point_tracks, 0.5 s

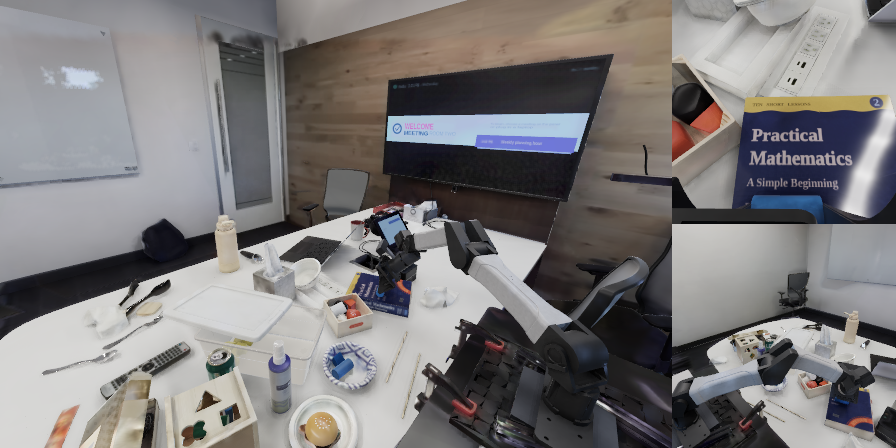R 178 246 1046, -70 58 42, 30 -29 91, 56. Camera 648, 3 -94 -34
0: (407.2, 271.9, 0.996)
1: (380.6, 292.8, 1.011)
2: (383.5, 282.8, 1.080)

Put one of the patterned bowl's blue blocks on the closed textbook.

0: (408.2, 271.8, 0.997)
1: (382.2, 290.2, 1.028)
2: (383.8, 284.8, 1.066)
